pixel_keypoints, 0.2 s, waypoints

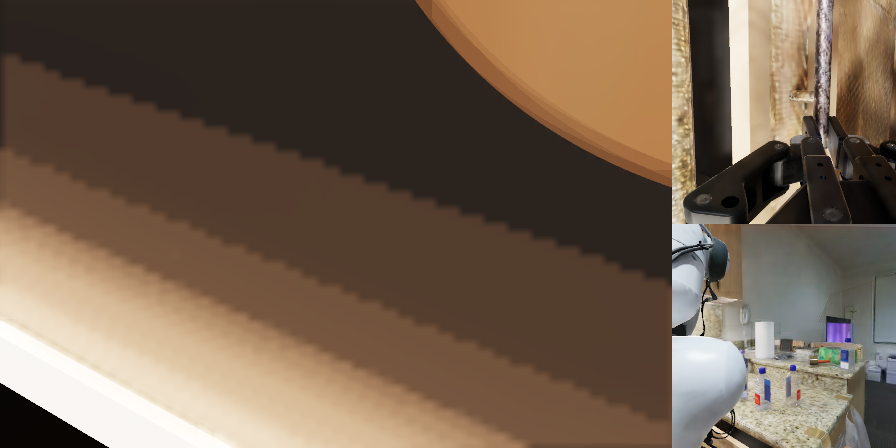R 69 236 1015, -41 26 87, 67 74 10, 13. Camera 741, 0 -78 -63

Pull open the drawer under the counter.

R616753484572772487582787483
